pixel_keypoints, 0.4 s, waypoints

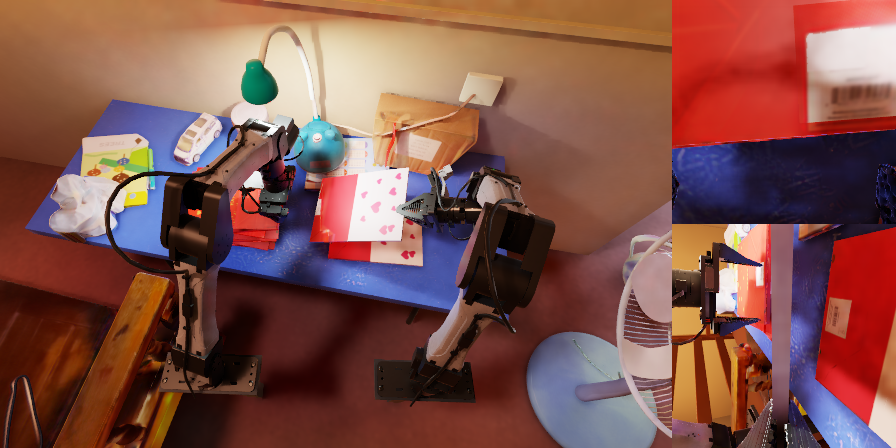R 150 -31 843, -88 -3 47, 42 42 80, 5. L -139 -51 935, 1 50 86, 10 -86 50, 94. Camera 865, -1 -48 -88

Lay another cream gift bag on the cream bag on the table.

R630491506575491507577496500 L439427500450443500442499500
